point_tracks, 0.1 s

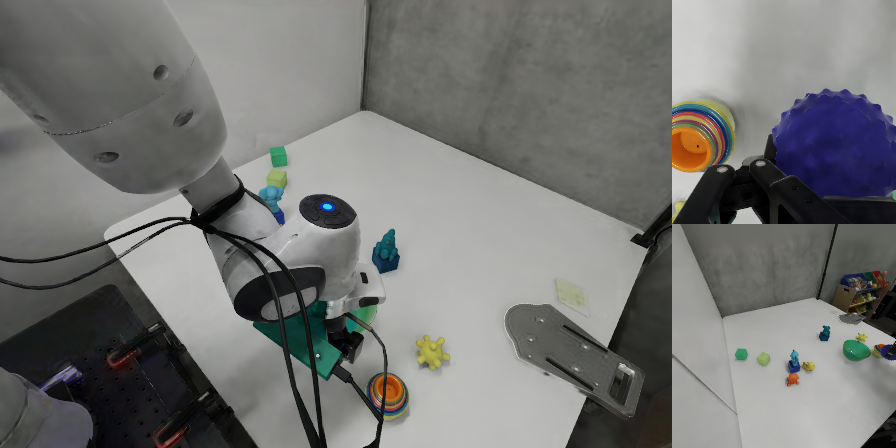R -23 231 646, -4 73 69, -81 -42 40, 76. Camera 750, 2 -72 -69
0: (325.0, 312.3, 0.564)
1: (344.8, 362.8, 0.627)
2: (303.6, 333.6, 0.666)

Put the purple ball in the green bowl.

0: (335.9, 282.6, 0.580)
1: (346.4, 328.8, 0.651)
2: (322.8, 313.1, 0.674)
